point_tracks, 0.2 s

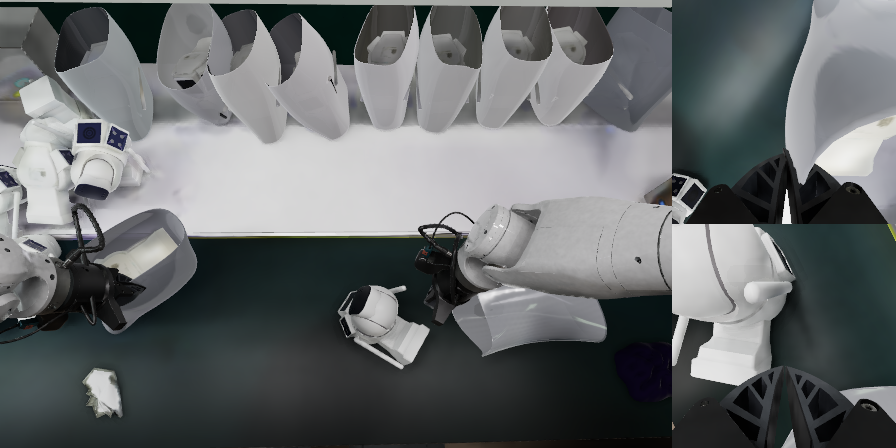R 181 146 752, -25 46 85, 44 -73 52, 3. L -339 112 683, 24 19 95, -66 -68 31, 4. Camera 856, 1 -41 -91
0: (465.5, 280.1, 0.650)
1: (430.3, 306.7, 0.747)
2: (434.0, 296.7, 0.758)
10: (77.7, 286.4, 0.569)
11: (134.3, 284.4, 0.687)
12: (141.5, 294.6, 0.680)

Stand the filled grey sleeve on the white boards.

0: (465.4, 280.0, 0.650)
1: (430.2, 306.5, 0.747)
2: (433.9, 296.7, 0.758)
10: (74.7, 285.0, 0.564)
11: (132.9, 284.0, 0.681)
12: (138.9, 292.6, 0.675)
